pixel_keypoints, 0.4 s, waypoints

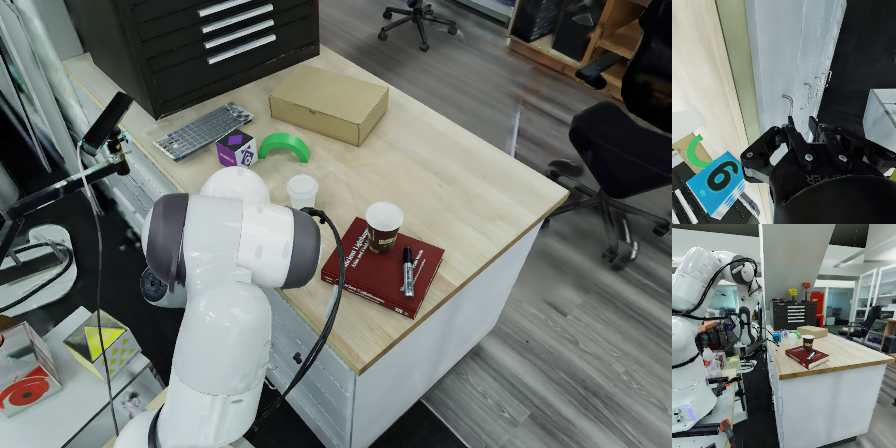R -256 172 1281, 26 18 95, -62 78 2, 33. Camera 1017, 0 -66 -75

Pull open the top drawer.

R390597557418586552404613552
